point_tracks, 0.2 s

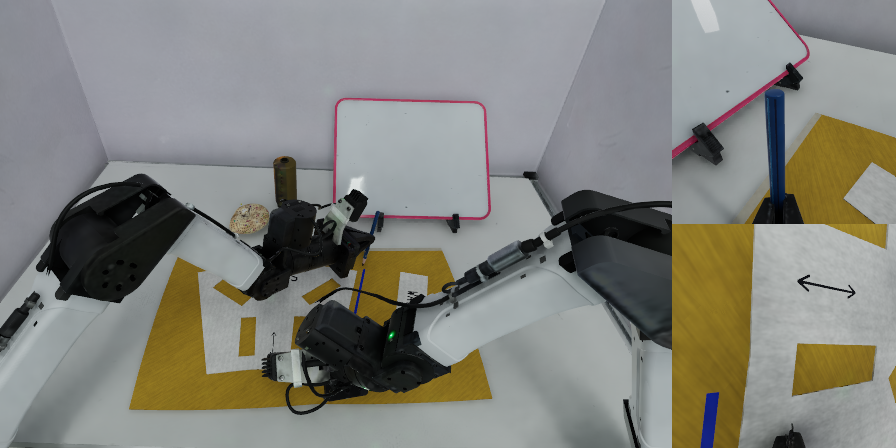R -21 211 683, -39 21 90, -8 -98 19, 0. L 58 29 813, 80 -17 58, 56 55 -62, 6. Camera 620, 4 -76 -65
0: (354.7, 362.3, 0.575)
1: (323.3, 362.5, 0.681)
2: (322.3, 349.6, 0.685)
10: (314.3, 252.3, 0.744)
11: (370.5, 243.0, 0.805)
12: (362.3, 235.3, 0.821)

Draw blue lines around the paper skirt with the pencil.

0: (356.3, 365.1, 0.577)
1: (325.8, 366.3, 0.683)
2: (324.6, 353.4, 0.687)
10: (283.1, 253.4, 0.751)
11: (340.0, 250.4, 0.817)
12: (334.5, 244.3, 0.830)
